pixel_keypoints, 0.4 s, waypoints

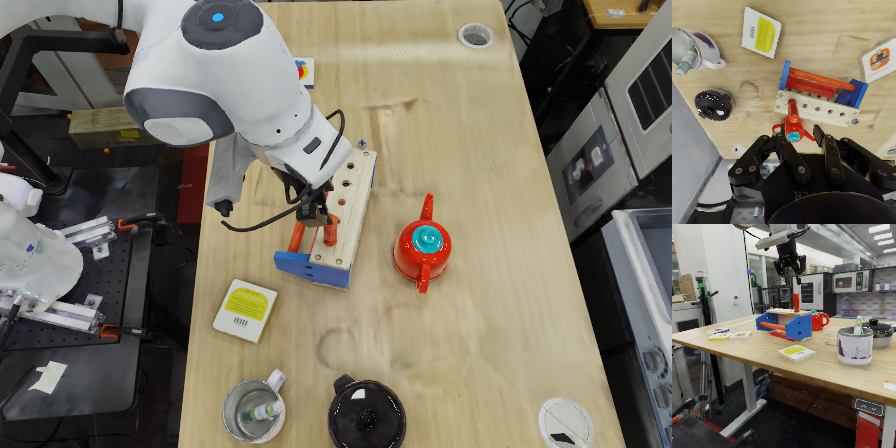R -17 -31 694, 24 43 87, 1 -90 44, 53. Camera 848, 1 -45 -89

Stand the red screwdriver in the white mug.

R469410502489506502491447501
